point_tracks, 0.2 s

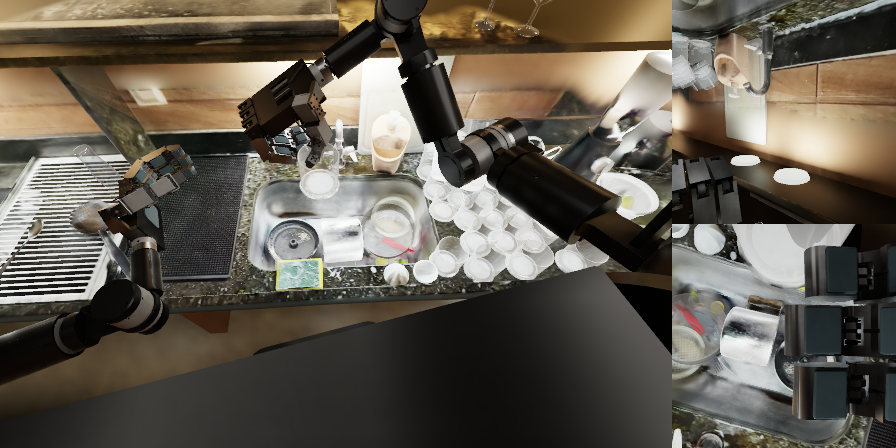R -64 -124 606, 44 51 74, 84 5 -53, 0, tips -114 -75 121, -84 -78 107, -55 -88 105, -34 -108 99. L -333 -109 636, 90 -42 10, -24 -30 92, 114, tips -111 44 143, -160 173 128, -135 196 128, -107 213 121. Base. Head -14 57. Camera 750, 0 -54 -84
0: (270.6, 120.0, 0.517)
1: (301.8, 164.7, 0.611)
2: (309.3, 164.2, 0.601)
3: (-0.114, -0.075, 0.121)
4: (-0.084, -0.078, 0.107)
5: (-0.055, -0.088, 0.105)
6: (-0.034, -0.108, 0.099)
10: (130.4, 196.9, 0.625)
11: (190.3, 170.2, 0.698)
12: (175.2, 178.9, 0.574)
13: (-0.111, 0.044, 0.143)
14: (-0.160, 0.173, 0.128)
15: (-0.135, 0.196, 0.128)
16: (-0.107, 0.213, 0.121)
base: (0.000, 0.000, 0.000)
head: (-0.248, 0.999)

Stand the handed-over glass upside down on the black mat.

0: (270.6, 120.1, 0.517)
1: (301.8, 164.8, 0.611)
2: (309.3, 164.2, 0.601)
3: (-0.113, -0.075, 0.122)
4: (-0.084, -0.079, 0.107)
6: (-0.034, -0.107, 0.099)
10: (138.4, 199.9, 0.632)
11: (196.2, 170.7, 0.698)
12: (179.4, 180.6, 0.574)
13: (-0.111, 0.045, 0.143)
14: (-0.159, 0.172, 0.129)
15: (-0.135, 0.195, 0.129)
16: (-0.107, 0.212, 0.121)
base: (0.000, 0.000, -0.001)
head: (-0.247, 0.998)
